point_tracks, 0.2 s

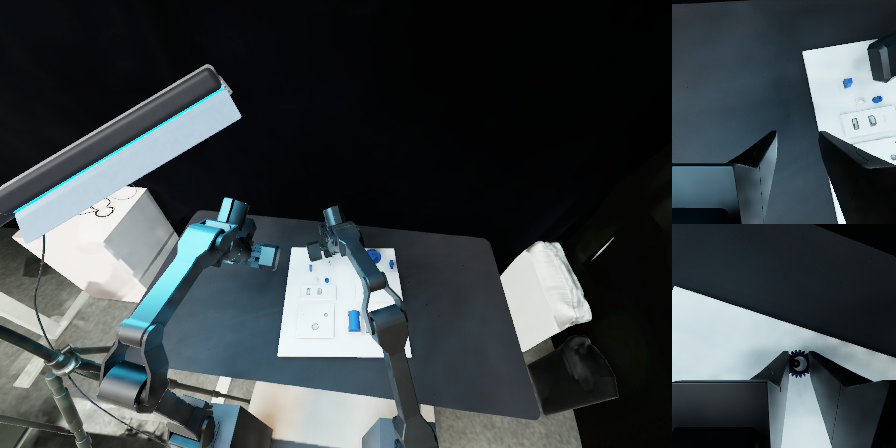R -13 89 999, -17 22 96, 95 -23 22, 12. L -231 91 781, 8 24 97, 98 14 -12, 32. Camera 861, 1 -66 -75
0: (338.4, 244.1, 0.884)
1: (328.1, 250.3, 0.996)
2: (336.7, 248.0, 1.003)
10: (233.7, 250.3, 0.665)
11: (261.4, 258.4, 0.778)
12: (243.5, 255.6, 0.784)

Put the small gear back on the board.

0: (341.4, 244.4, 0.876)
1: (332.5, 250.1, 0.990)
2: (337.9, 248.7, 0.994)
10: (233.8, 250.3, 0.665)
11: (261.4, 258.4, 0.778)
12: (243.6, 255.6, 0.784)
